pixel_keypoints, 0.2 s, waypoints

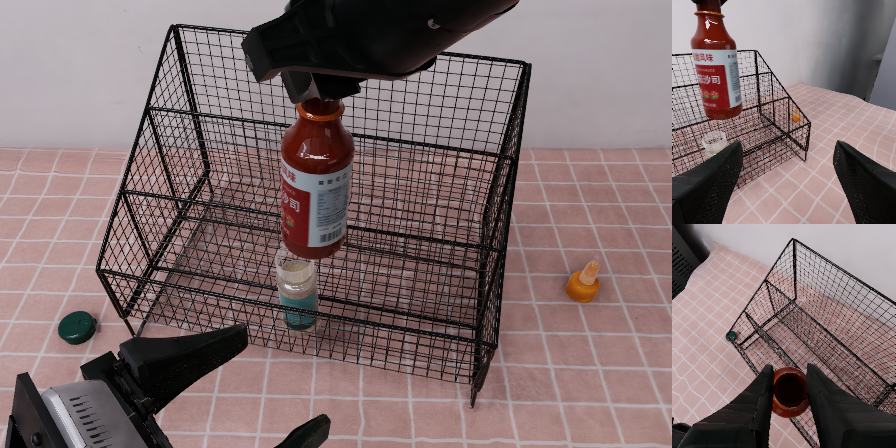R -10 -94 346, -45 13 88, 81 -37 46, 25. L -41 97 333, 75 -37 55, 65 54 -53, 72. Camera 510, -2 -69 -73

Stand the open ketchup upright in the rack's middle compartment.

R562109590463242595489231555 L226901495484840489388666498
